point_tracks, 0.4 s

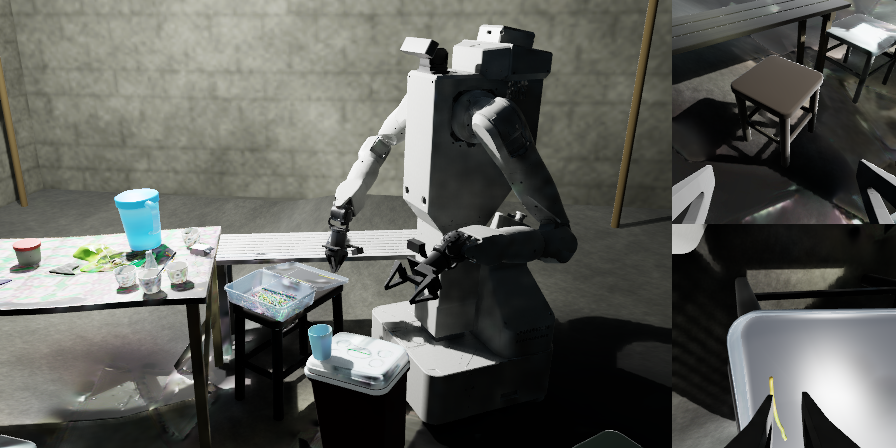R -5 167 2178, -11 98 18, -58 8 -81, 18. L 161 172 1479, -75 55 -38, -59 -28 76, 89. Camera 1347, 0 -94 -34
0: (338.4, 237.5, 2.156)
1: (337.7, 268.5, 2.193)
2: (331.7, 270.0, 2.162)
10: (433.3, 265.3, 1.524)
11: (386.2, 285.0, 1.520)
12: (415.5, 301.0, 1.437)

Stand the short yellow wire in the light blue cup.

0: (337.7, 240.1, 2.169)
1: (337.2, 270.8, 2.206)
2: (331.1, 272.4, 2.175)
10: (433.2, 265.4, 1.525)
11: (386.1, 285.0, 1.520)
12: (415.5, 301.1, 1.438)
